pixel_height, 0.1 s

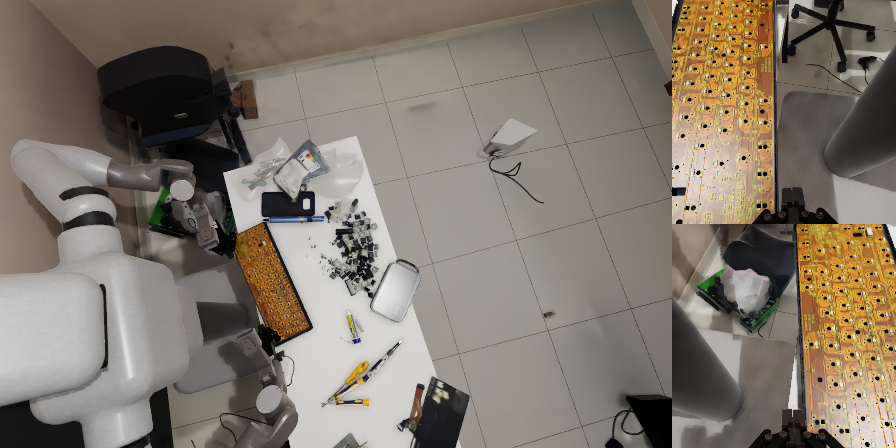R -211 1110 -56, -31 69 65, 90 0 43, 0. L -315 1112 156, 30 70 -65, -91 0 -42, 0. Camera 1132, 1 97 22, 100 -1 0

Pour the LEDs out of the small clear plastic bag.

R260326043499501500541 L230255044499500499511
